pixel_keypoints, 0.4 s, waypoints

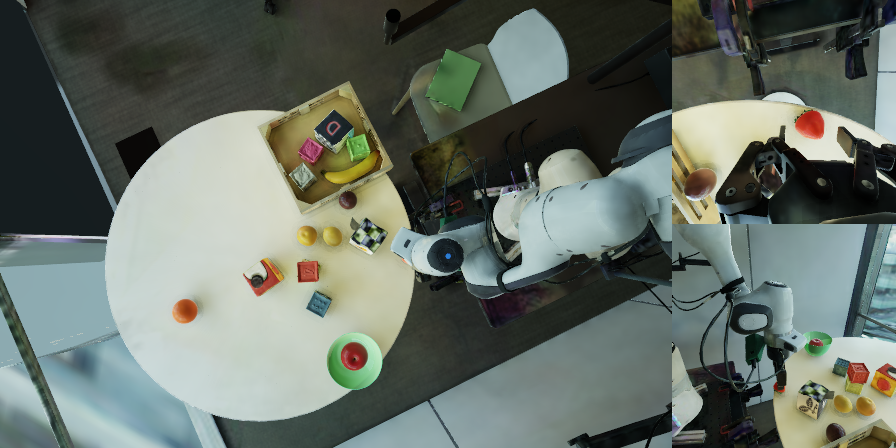R 215 88 1186, 0 6 100, 27 96 -6, 69. Camera 1250, 0 -6 -100

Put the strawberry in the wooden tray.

R580549540568525537576573536
